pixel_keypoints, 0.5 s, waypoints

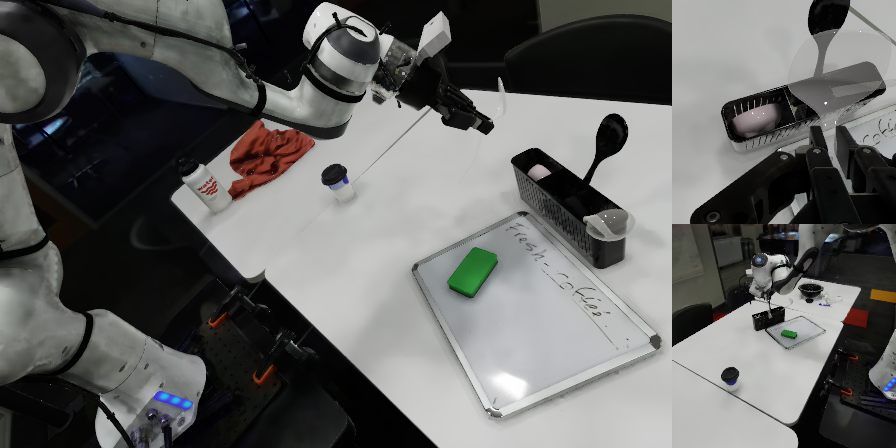R 265 -178 681, 88 45 16, -19 63 -75, 15. Camera 684, -42 -66 -62

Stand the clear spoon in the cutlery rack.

R658299459729319409732326424
